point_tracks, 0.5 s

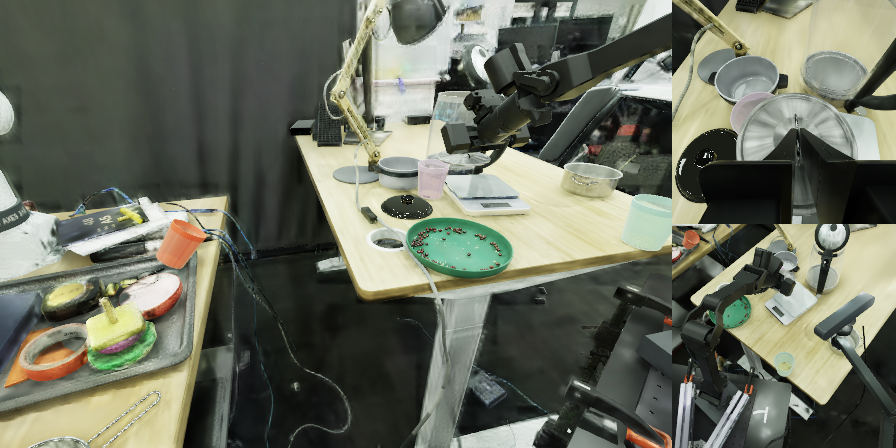R 296 -168 740, -19 22 96, 96 -15 23, 2. Camera 337, -2 -88 -48
0: (502.0, 123.0, 0.625)
1: (461.7, 150.6, 0.737)
2: (470.2, 149.6, 0.742)

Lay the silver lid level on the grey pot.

0: (462.4, 121.6, 0.633)
1: (425.9, 149.5, 0.743)
2: (433.2, 148.4, 0.749)
